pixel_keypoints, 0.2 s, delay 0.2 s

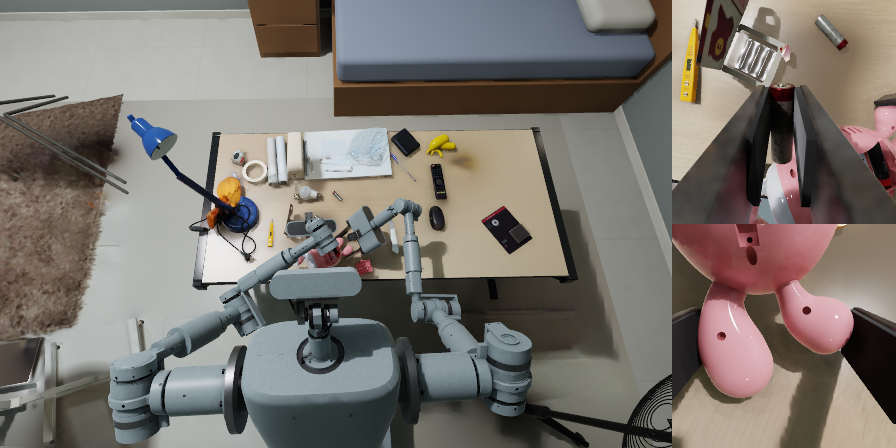R 32 86 1450, -60 48 63, -41 -87 27, 81. L -101 25 1342, -15 8 99, 99 -7 15, 13. Camera 1402, 0 -37 -93

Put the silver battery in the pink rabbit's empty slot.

R522517496505552500499519498 L488537498486532498480534499
